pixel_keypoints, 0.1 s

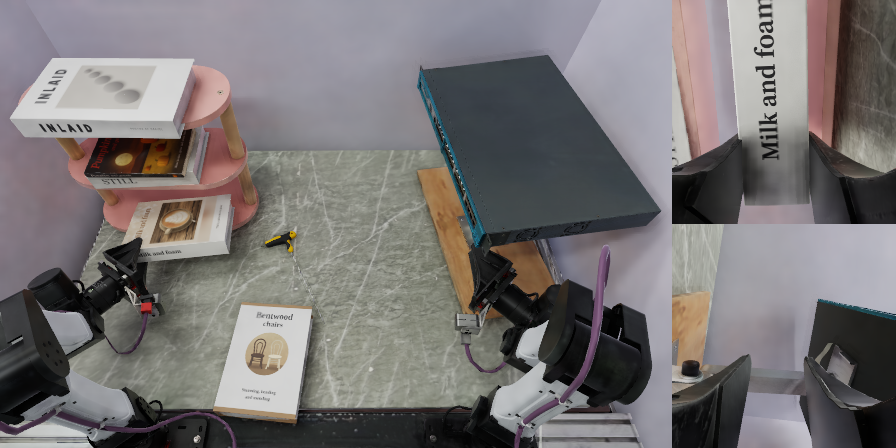R 282 63 812, -69 -58 44, -20 -44 -88, 39. L -421 59 857, 55 -57 61, 1 73 68, 41. Camera 844, -1 -57 -82

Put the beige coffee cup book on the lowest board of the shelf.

R689602500635554503638536497 L256568537310529527302506536
